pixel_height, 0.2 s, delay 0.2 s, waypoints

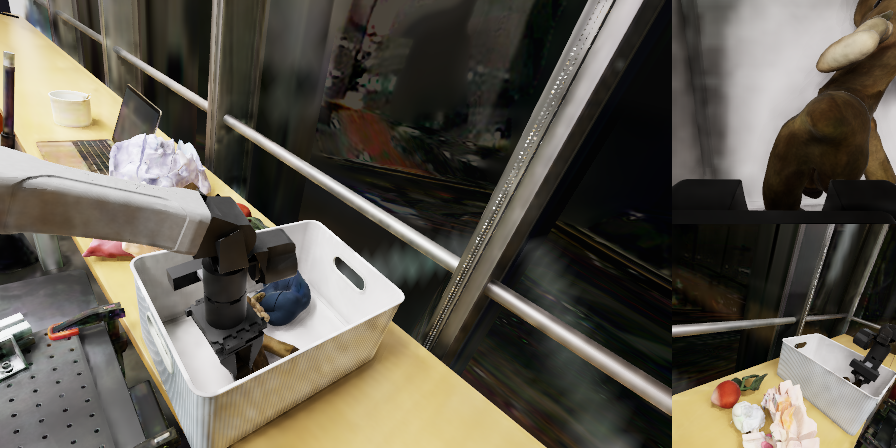R -38 488 357, 6 99 9, 74 -10 66, 16. Camera 560, 11 49 87, 97 -22 0

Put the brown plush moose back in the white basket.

R240376064499500500527
